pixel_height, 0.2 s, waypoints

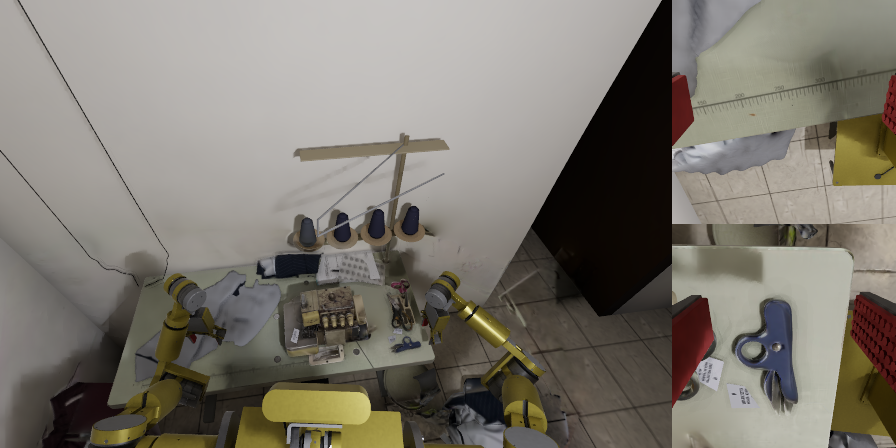R 351 1199 585, 1 100 -1, 17 -1 -99, 67. L -454 1129 520, -1 100 -2, 100 1 -6, 83. Camera 1294, 0 72 70, 100 0 0

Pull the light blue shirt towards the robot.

R429330114500500500513 L208342165
